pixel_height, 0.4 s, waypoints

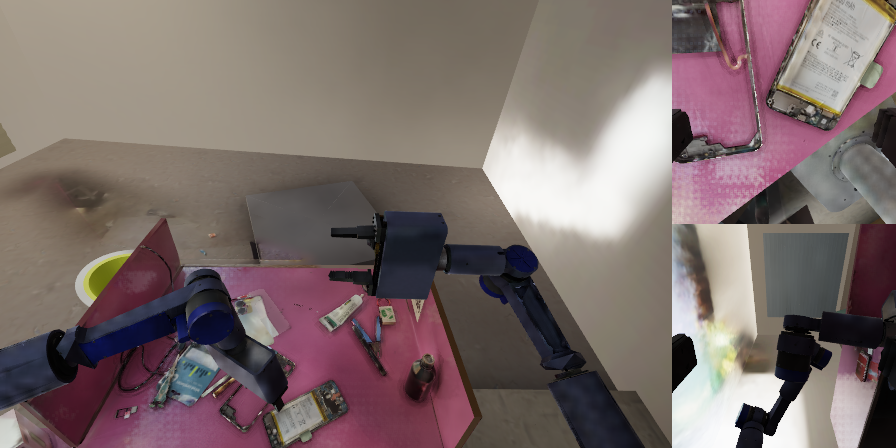R 15 333 371, -100 0 0, 0 100 0, 82. L -120 628 302, 21 98 -5, 80 -20 -56, 82. Base. Camera 710, 2 59 81, 100 -3 0

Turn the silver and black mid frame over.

R339256377500500500499 L275382042496499516500 B500500500
